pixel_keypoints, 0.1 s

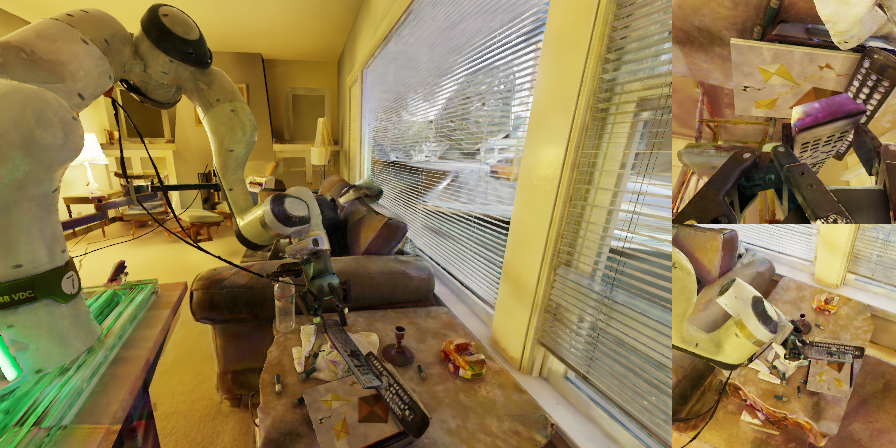R -5 233 628, 28 92 -28, 86 -11 49, 49. Camera 579, 2 -96 -27

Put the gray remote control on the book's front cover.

R491590462497672482509666447
